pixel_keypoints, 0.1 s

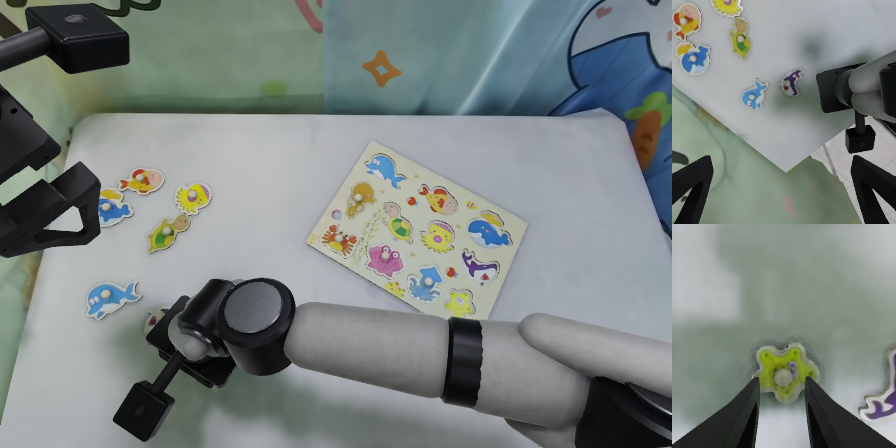R -170 181 531, -19 57 80, -87 -47 13, 28. L -220 -22 310, -3 39 92, 75 62 -23, 89. Camera 607, 6 -38 -93

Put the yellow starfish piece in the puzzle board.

R364655514387720511355689512
